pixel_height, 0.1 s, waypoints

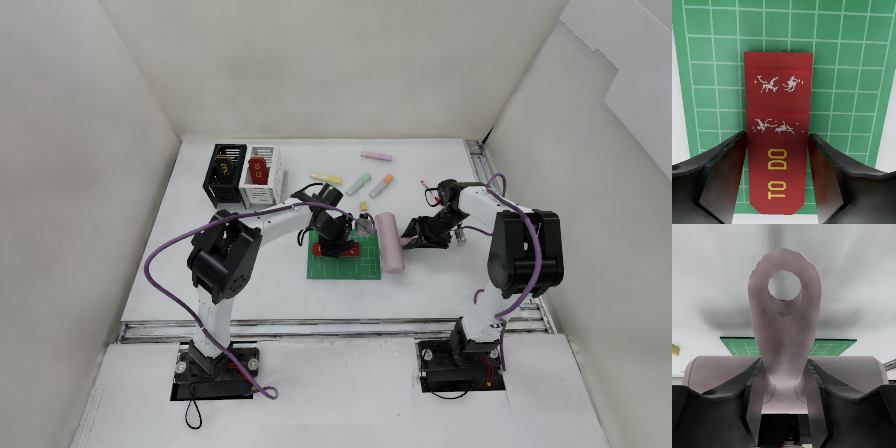R 216 796 425, -34 94 -3, 6 -1 -100, 29. L 11 823 422, 53 85 0, 2 -2 -100, 49. Camera 852, 0 85 52, 100 0 0

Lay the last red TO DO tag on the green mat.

R408242056500500500471 L340247027501502497489
